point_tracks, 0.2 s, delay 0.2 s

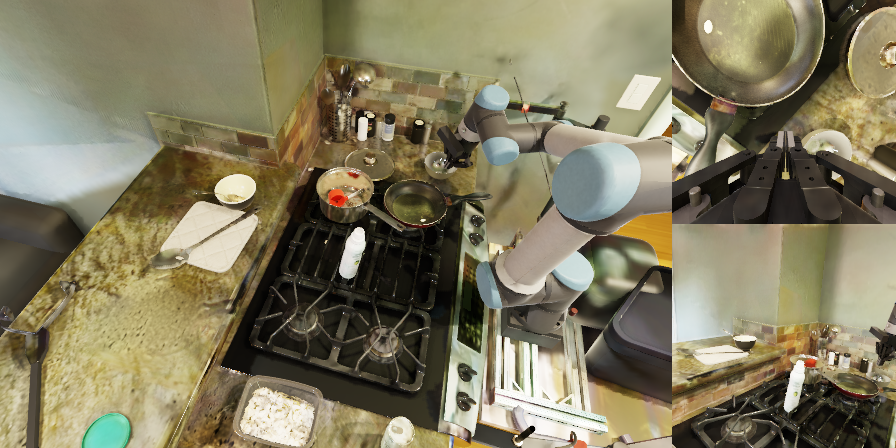R 356 -190 1249, -13 44 89, -45 -82 34, 1. Camera 1025, 0 -65 -76
0: (465.2, 139.7, 1.142)
1: (451.0, 166.2, 1.246)
2: (447.3, 161.0, 1.253)

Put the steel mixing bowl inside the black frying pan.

0: (466.9, 139.6, 1.165)
1: (454.0, 167.5, 1.266)
2: (447.8, 158.7, 1.278)
